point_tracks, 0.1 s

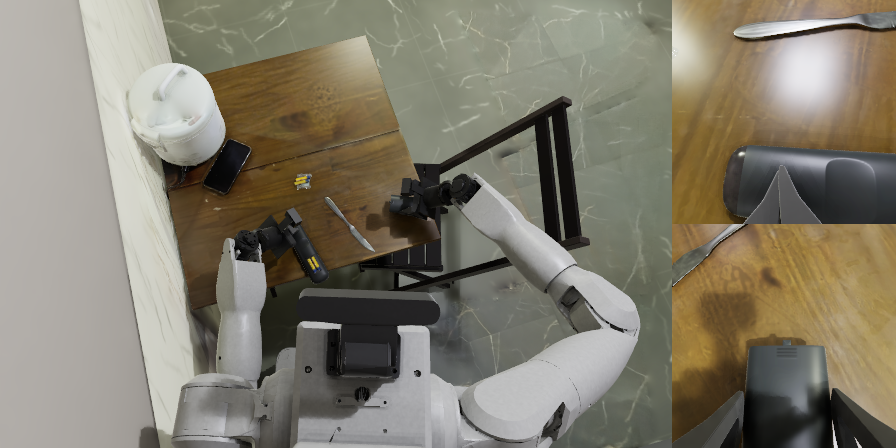R 195 -59 1438, -66 13 74, 14 -95 29, 53. L -117 21 1422, 55 -16 82, 56 80 -22, 0. Camera 1393, 0 -31 -95
0: (438.3, 196.0, 1.349)
1: (402.9, 215.4, 1.427)
2: (405.5, 191.6, 1.449)
10: (266.2, 239.4, 1.323)
11: (296.4, 234.1, 1.419)
12: (292.5, 228.5, 1.424)

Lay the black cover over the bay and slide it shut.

0: (422.9, 213.3, 1.323)
1: (386.9, 224.9, 1.407)
2: (393.3, 205.2, 1.425)
10: (265.1, 244.4, 1.341)
11: (293.9, 240.8, 1.440)
12: (290.0, 235.3, 1.445)
